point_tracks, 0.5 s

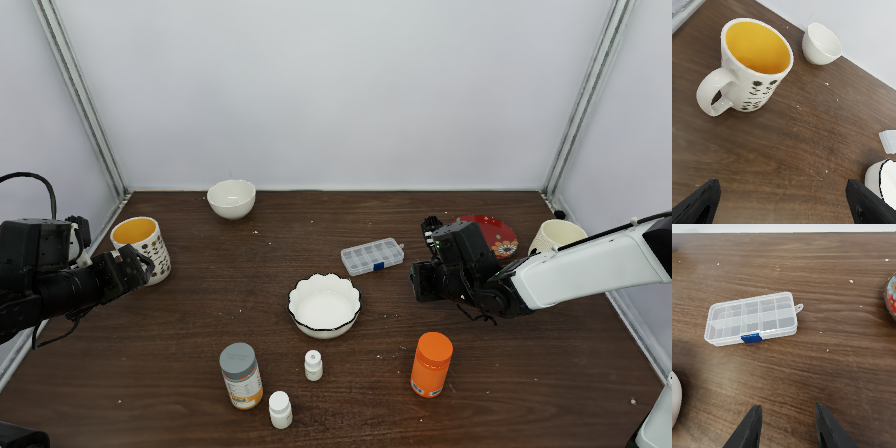R 165 98 799, -25 1 97, 96 -8 25, 37. L -350 88 691, 14 -3 99, 88 -44 -14, 89. Camera 648, 0 -78 -63
0: (455.6, 283.0, 0.683)
1: (408.5, 276.8, 0.792)
2: (435.9, 273.4, 0.806)
10: (68.5, 291.2, 0.572)
11: (151.6, 263.0, 0.683)
12: (98.1, 291.1, 0.699)

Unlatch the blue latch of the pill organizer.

0: (414.5, 281.8, 0.738)
1: (374.6, 274.6, 0.845)
2: (400.0, 267.5, 0.861)
